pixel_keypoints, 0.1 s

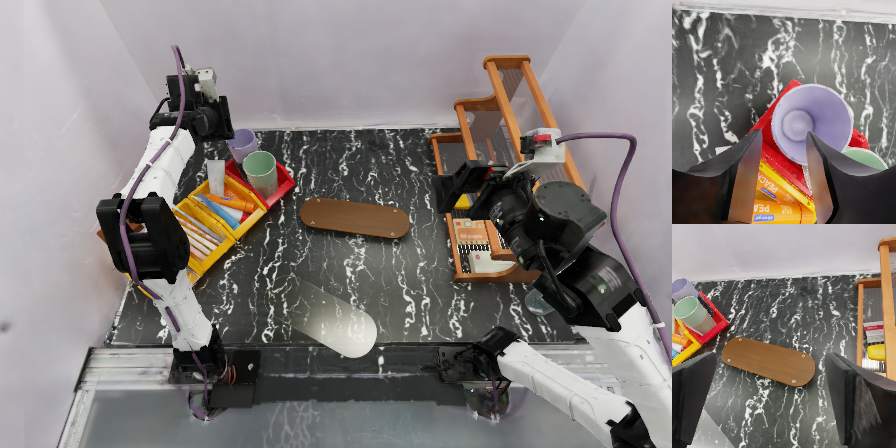R 216 -79 587, -23 -76 61, 95 -5 30, 90. L -288 -242 894, 5 -37 93, 99 -9 -9, 32. Camera 849, -2 -51 -86

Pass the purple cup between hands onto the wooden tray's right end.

R663512500 L371370500400358499378363500
